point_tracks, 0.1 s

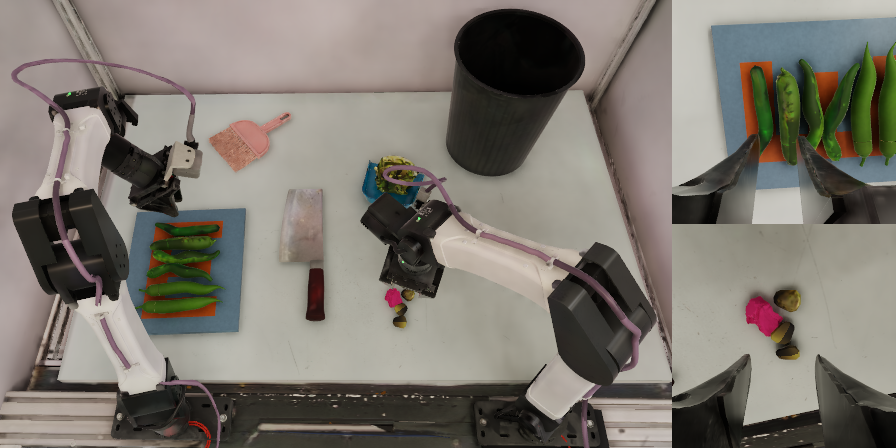R 129 110 962, 12 22 97, 94 30 -18, 45. L -292 -38 981, 59 43 69, -1 85 -52, 26. Camera 968, -2 -51 -86
0: (409.2, 276.6, 0.846)
1: (390.8, 279.4, 0.968)
2: (425.8, 291.0, 0.956)
10: (118.9, 170.8, 0.898)
11: (173.7, 214.0, 0.969)
12: (177.9, 193.0, 0.992)

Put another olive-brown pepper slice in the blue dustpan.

0: (405.8, 290.0, 0.854)
1: (388.1, 294.6, 0.975)
2: (423.0, 306.1, 0.962)
10: (119.0, 170.9, 0.898)
11: (173.8, 214.0, 0.969)
12: (178.0, 193.0, 0.992)
